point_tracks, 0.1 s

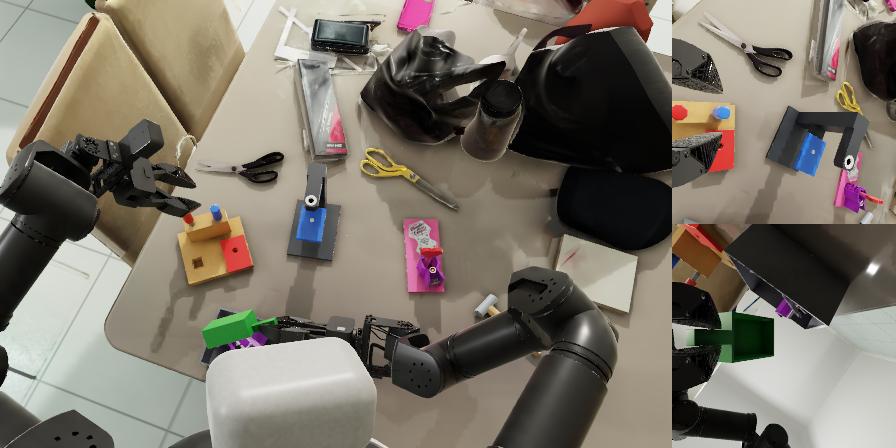R -130 190 1061, -99 -13 11, -13 17 -98, 16. L -274 -55 1103, 57 16 81, 32 86 -39, 39. Camera 1164, 1 -42 -91
0: (329.6, 336.3, 1.048)
1: (268.4, 323.3, 1.079)
2: (263.5, 329.9, 1.044)
10: (141.2, 182.0, 1.006)
11: (197.1, 208.6, 1.091)
12: (190.4, 182.6, 1.114)

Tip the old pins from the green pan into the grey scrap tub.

0: (329.9, 336.2, 1.048)
1: (267.7, 324.4, 1.071)
2: (264.9, 328.2, 1.052)
10: (141.2, 181.9, 1.006)
11: (197.1, 208.7, 1.091)
12: (190.3, 182.3, 1.114)
